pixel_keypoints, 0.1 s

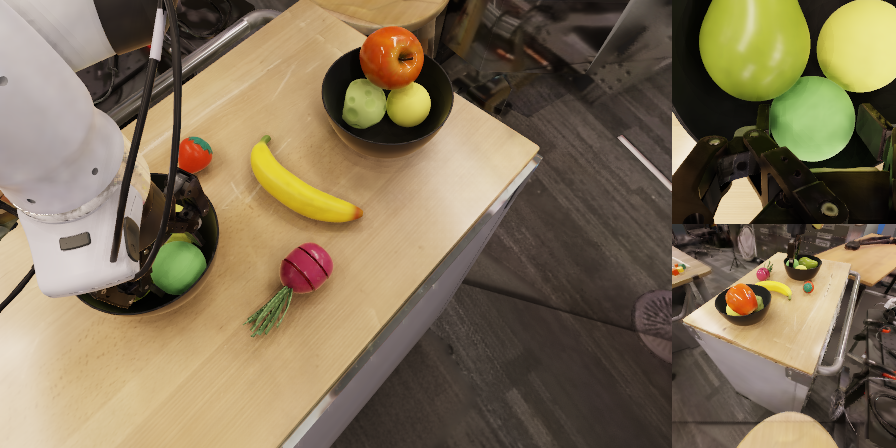R -175 45 545, 8 42 90, 54 -78 32, 65. Camera 553, 0 -46 -89

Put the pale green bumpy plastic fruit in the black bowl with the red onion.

R293490500319605501365518498
